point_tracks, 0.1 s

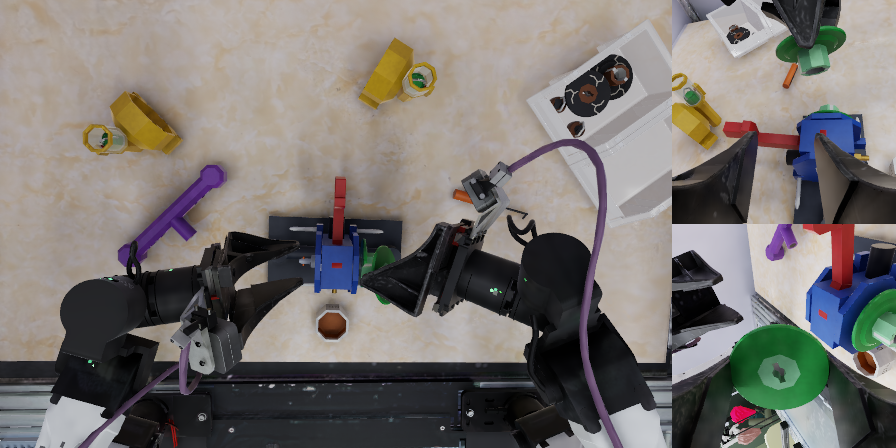R 59 58 584, -84 -33 43, 47 -5 88, 69. L -54 48 568, 99 -13 9, 9 94 34, 45. Camera 783, 3 11 -99
0: (483.6, 313.7, 0.533)
1: (370.5, 277.9, 0.545)
2: (399.4, 267.6, 0.624)
10: (184.1, 280.3, 0.557)
11: (292.9, 290.7, 0.579)
12: (286.1, 239.9, 0.557)

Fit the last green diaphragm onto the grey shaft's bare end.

0: (466.9, 312.4, 0.519)
1: (362.0, 262.7, 0.536)
2: (375.9, 258.0, 0.581)
10: (184.1, 280.3, 0.557)
11: (293.0, 291.0, 0.579)
12: (286.0, 239.6, 0.557)
